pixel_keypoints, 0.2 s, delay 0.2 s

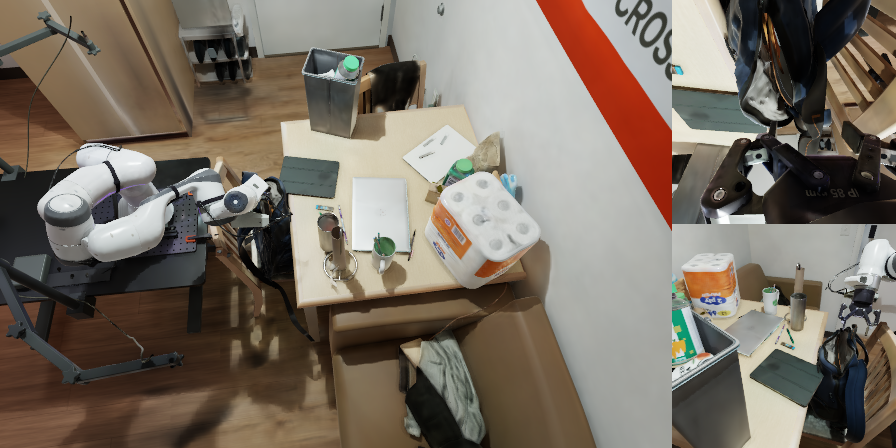R -315 -108 1584, -3 -13 99, -100 2 -3, 80. Camera 1504, 1 -46 -89

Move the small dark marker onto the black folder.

R410463451428459455404460455
